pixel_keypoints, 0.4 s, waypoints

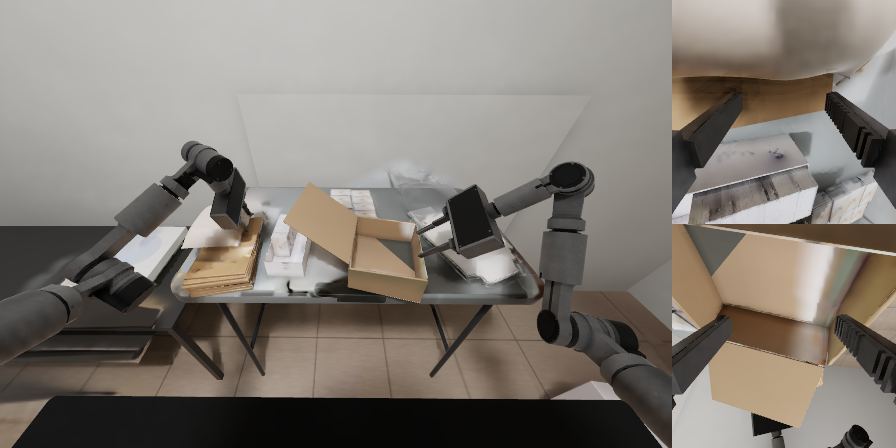R 233 51 617, -59 44 68, -15 77 -63, 68. L -299 -11 771, 3 46 89, -4 -88 47, 57. Base. Head 0 40. Camera 590, 0 -76 -64

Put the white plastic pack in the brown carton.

R629499500584511496587547504 L392448447410460467405504442 E500500
